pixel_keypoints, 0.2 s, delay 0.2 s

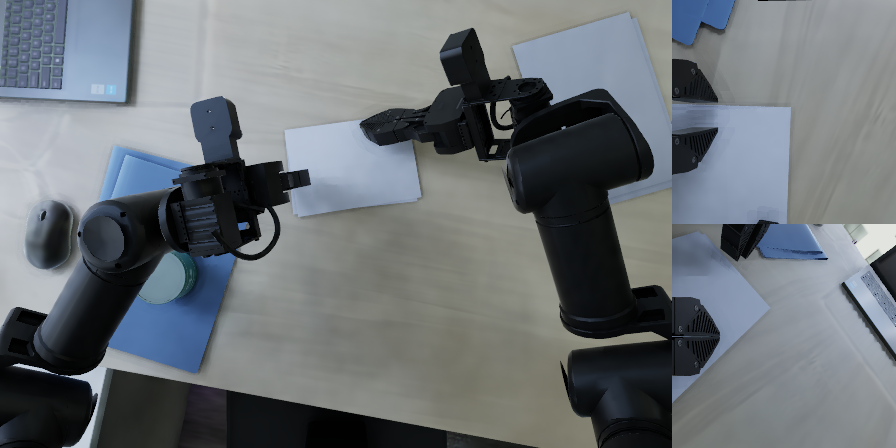R 55 -154 690, -75 -7 66, 46 -77 45, 0. L -75 -70 687, 21 -16 96, 96 -15 -24, 25. Camera 718, 0 -5 -100

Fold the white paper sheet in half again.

L428445500467433500444439499
